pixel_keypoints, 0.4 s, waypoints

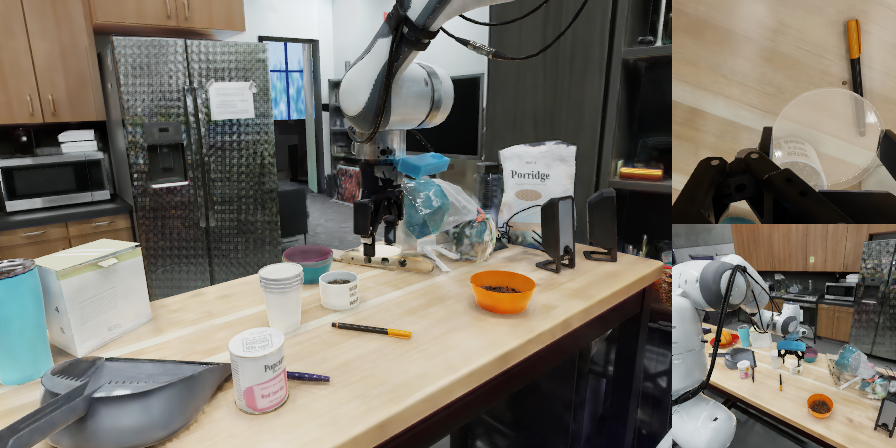R 81 46 821, 2 97 23, -55 21 -81, 78. Camera 390, -4 -97 -25

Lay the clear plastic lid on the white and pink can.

R482462324497566319475584350
